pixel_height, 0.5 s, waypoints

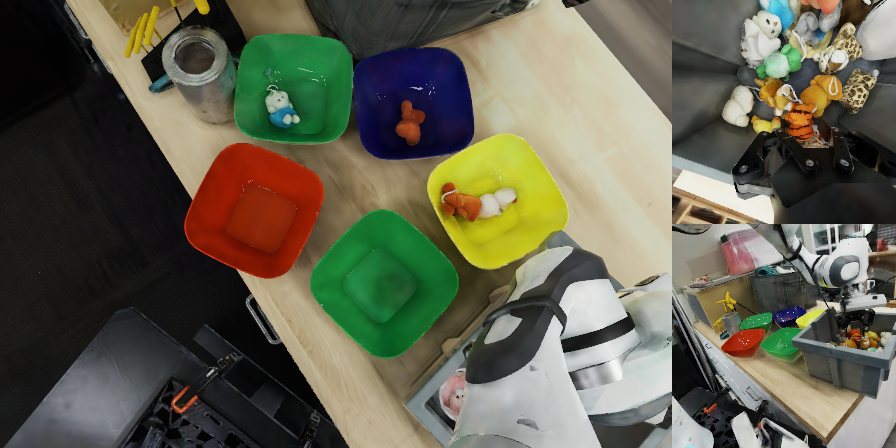R 352 801 -11, -1 100 0, -96 -1 28, 60. Camera 863, 0 98 19, 100 0 0

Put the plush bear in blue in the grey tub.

R602319215500497500499
